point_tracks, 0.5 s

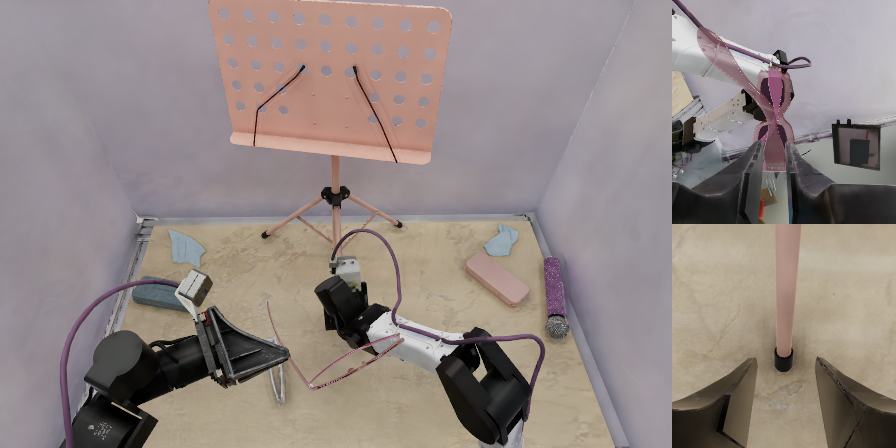R 20 204 1061, -7 -14 99, 99 -10 6, 45. L -79 175 628, 91 -34 22, 5 -44 -90, 15. Camera 1017, -1 -65 -76
0: (349.7, 331.0, 0.942)
1: (330.6, 313.6, 1.059)
2: (358.4, 310.4, 1.063)
10: (192.8, 388.0, 0.602)
11: (277.7, 349.0, 0.612)
12: (279.3, 353.7, 0.644)

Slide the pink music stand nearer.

0: (345.0, 325.3, 0.979)
1: (330.7, 308.3, 1.096)
2: (352.9, 306.5, 1.098)
10: (192.9, 388.3, 0.602)
11: (278.1, 350.3, 0.619)
12: (279.0, 353.0, 0.637)
